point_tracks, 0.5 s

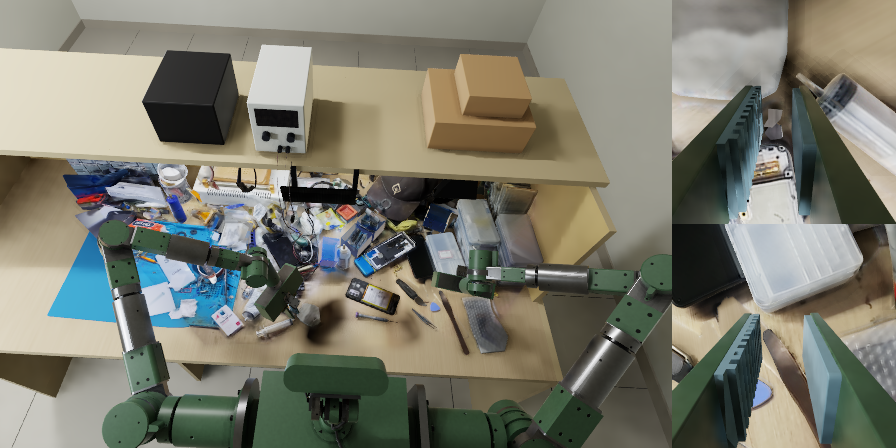R 356 182 1212, 7 12 99, 98 20 -9, 21. L -134 275 1234, 25 68 69, -51 70 -50, 15. Camera 1195, 3 -56 -83
0: (462.7, 285.2, 1.093)
1: (446.2, 282.4, 1.214)
2: (459.8, 285.3, 1.210)
10: (279.2, 290.9, 1.151)
11: (289.5, 317.5, 1.225)
12: (296.0, 308.3, 1.242)

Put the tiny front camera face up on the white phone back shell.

0: (462.7, 285.2, 1.093)
1: (446.4, 282.5, 1.213)
2: (459.6, 285.3, 1.210)
10: (279.3, 290.7, 1.151)
11: (291.2, 315.6, 1.228)
12: (295.5, 309.5, 1.239)
